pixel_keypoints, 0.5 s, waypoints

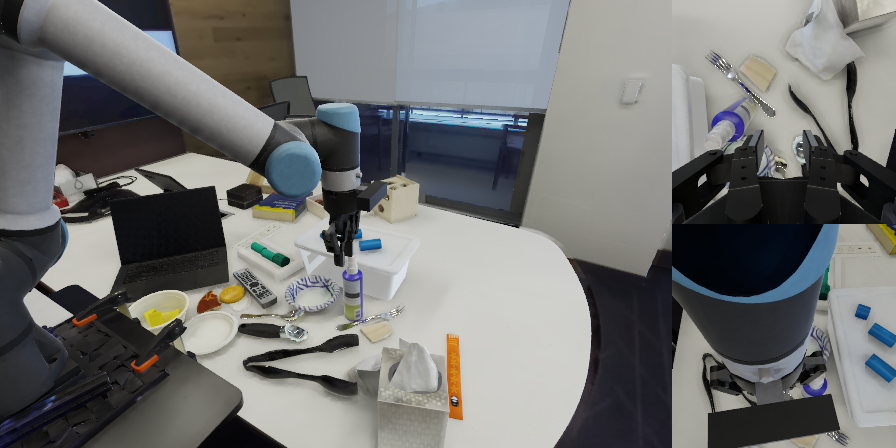R 17 63 758, 4 89 45, -45 42 -79, 35. Camera 653, -4 -89 -46

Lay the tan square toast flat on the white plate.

R540565626549622603530633633
